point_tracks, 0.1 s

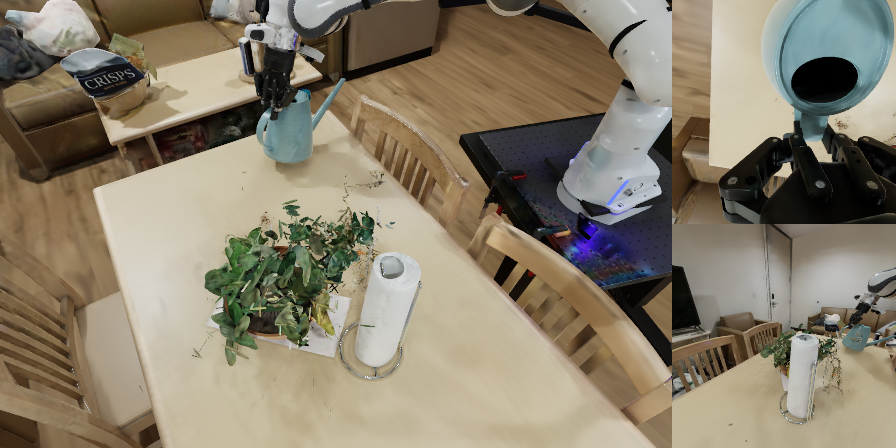R -171 -288 1089, -24 82 52, 76 49 -42, 27. Camera 816, -1 -65 -76
0: (277.9, 66.5, 1.026)
1: (264.1, 109.9, 1.099)
2: (276.6, 116.8, 1.079)

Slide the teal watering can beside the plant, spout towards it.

0: (278.4, 67.3, 1.027)
1: (268.1, 112.7, 1.093)
2: (273.4, 115.6, 1.084)
